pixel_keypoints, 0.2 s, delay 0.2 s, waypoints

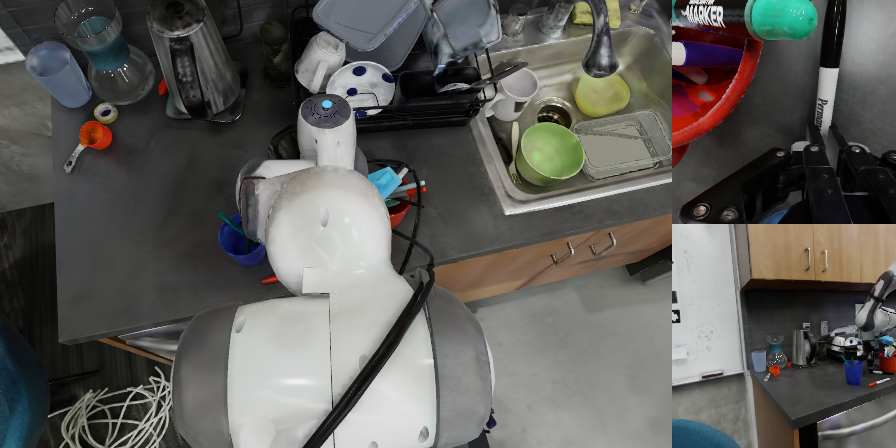R -11 -23 996, 1 39 92, -70 66 -27, 11. Camera 932, 1 -36 -93

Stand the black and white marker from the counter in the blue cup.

R490435467496474469488485472
